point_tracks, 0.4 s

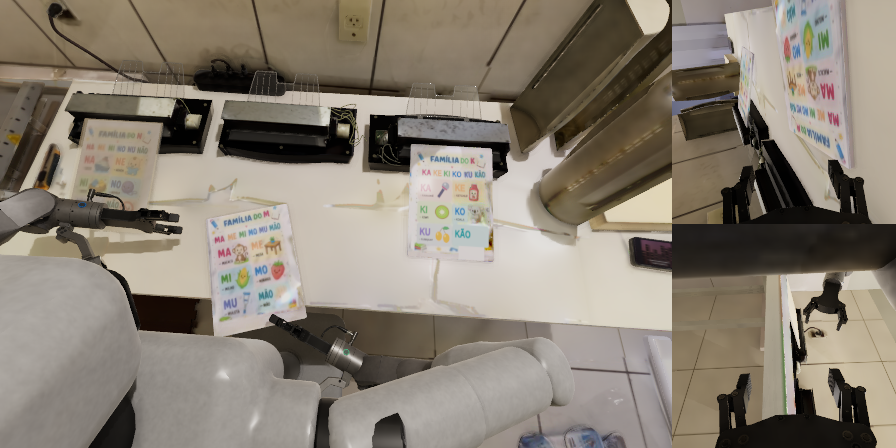R -136 226 726, -88 -43 17, 0 -37 -93, 72. L -366 1 710, 94 11 32, -34 35 87, 72. Camera 762, 0 -37 -93
0: (322.9, 346.7, 0.705)
1: (281.1, 322.3, 0.768)
2: (274.0, 319.2, 0.683)
10: (114.2, 218.2, 0.671)
11: (177.8, 231.2, 0.750)
12: (173.5, 217.0, 0.670)

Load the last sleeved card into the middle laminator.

0: (323.1, 346.5, 0.706)
1: (279.9, 321.5, 0.751)
2: (276.0, 319.8, 0.702)
10: (114.2, 218.2, 0.671)
11: (177.8, 231.2, 0.750)
12: (173.5, 216.9, 0.670)
